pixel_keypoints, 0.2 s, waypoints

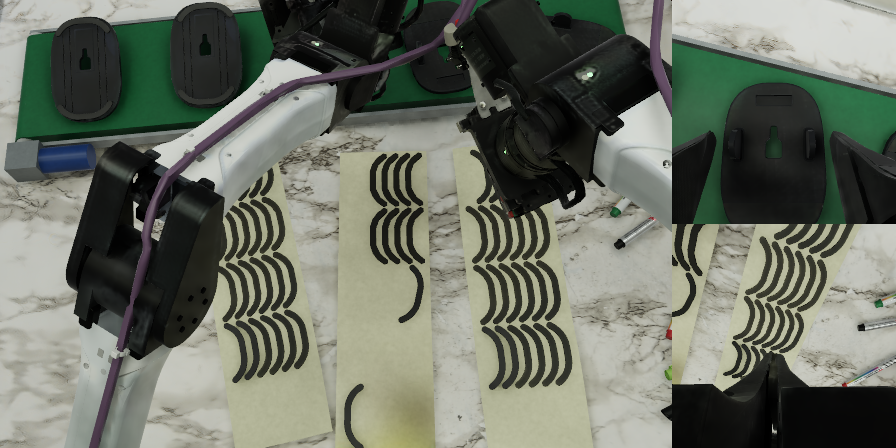R 172 -25 766, -3 9 100, 92 -40 7, 0. L -10 -227 942, -22 -56 80, 95 -32 4, 86. Camera 852, -9 -38 -92

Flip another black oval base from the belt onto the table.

R718433500670467500689454500 L516279510537197510449239509
